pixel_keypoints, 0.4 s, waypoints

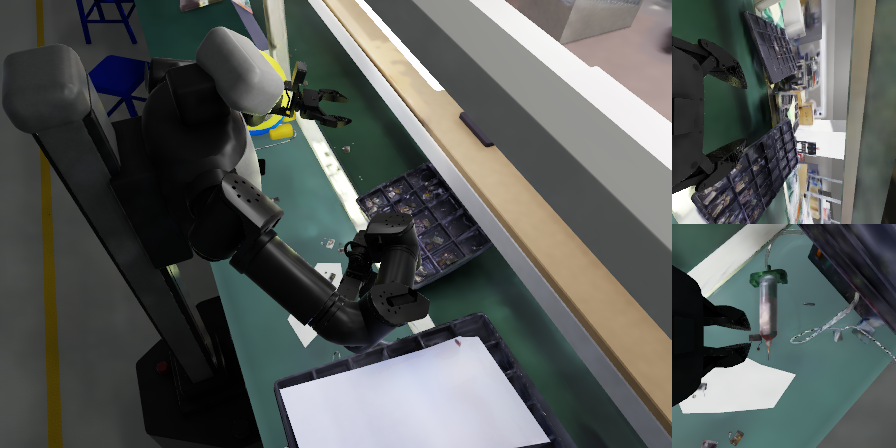R 48 245 1258, -7 76 65, -93 -28 23, 24. L 50 -352 1502, 96 9 26, 9 79 -61, 92. Camera 1175, 0 -63 -78

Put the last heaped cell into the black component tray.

R521606516526655514507647514
